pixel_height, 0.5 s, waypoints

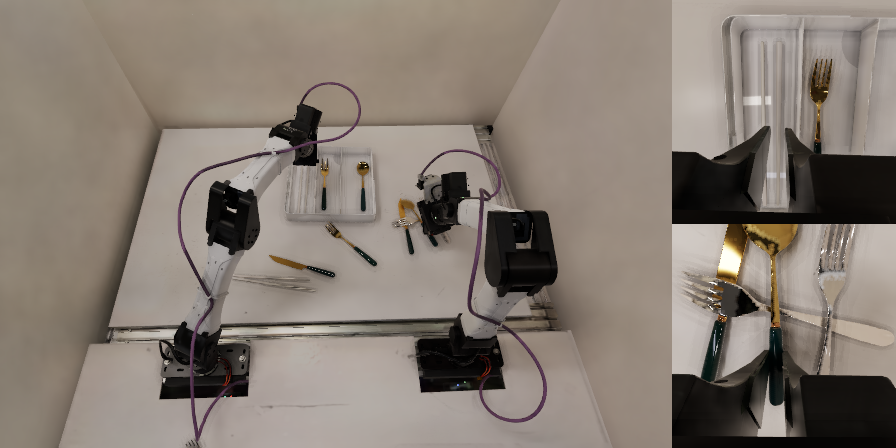R 276 930 549, -21 87 45, 91 1 40, 13. L -81 856 738, 3 78 62, 100 -2 -2, 13. Camera 954, 1 86 52, 100 -1 0

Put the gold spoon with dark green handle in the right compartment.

R430206119502501500487 L304166105498510502499
